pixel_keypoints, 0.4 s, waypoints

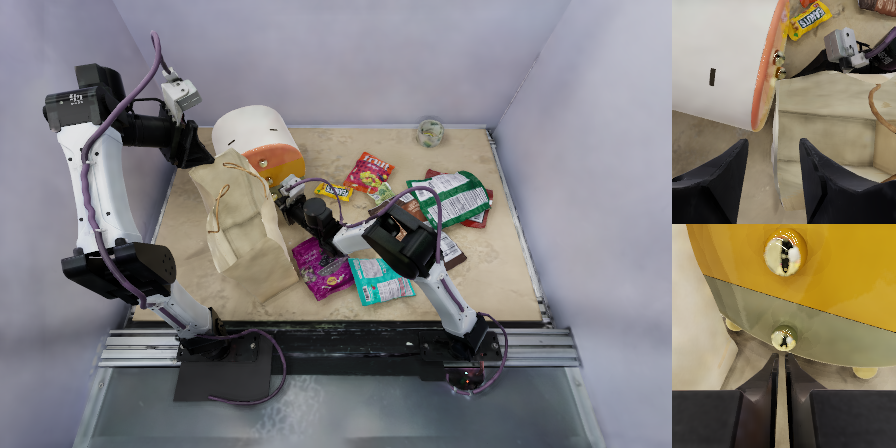R -171 -68 934, -73 -55 40, 68 -64 36, 5. L -287 -161 682, 64 -13 76, 61 69 -40, 41. Camera 857, 0 -48 -88

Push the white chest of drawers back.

R467494493435464487441456487 L310386499375402502365380498
